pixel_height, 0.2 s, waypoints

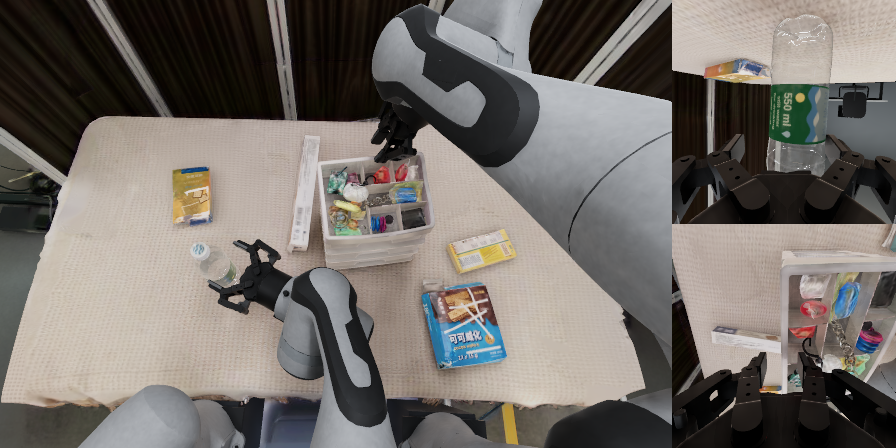R 91 577 387, -34 94 -4, 12 0 -99, 34. L -222 725 201, -87 16 47, -47 3 -88, 85. Camera 849, 1 93 37, 100 -1 0

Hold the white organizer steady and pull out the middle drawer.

R381147272500500500501 L232272129496499500501
